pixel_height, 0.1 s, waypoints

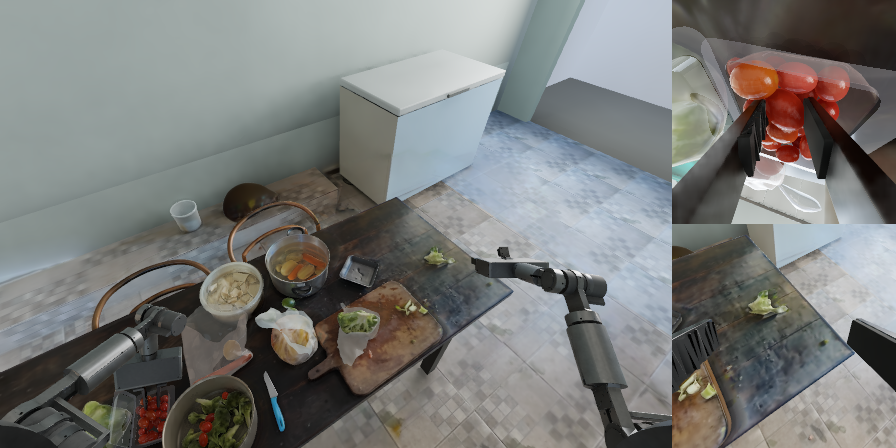R 499 825 650, -1 68 73, 100 1 1, 96. L -549 1048 295, -11 87 -48, 91 28 30, 25. Base. Camera 1090, 0 71 71, 100 0 0

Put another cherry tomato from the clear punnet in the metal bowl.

R490261265 L152401048500500500499 B500500500
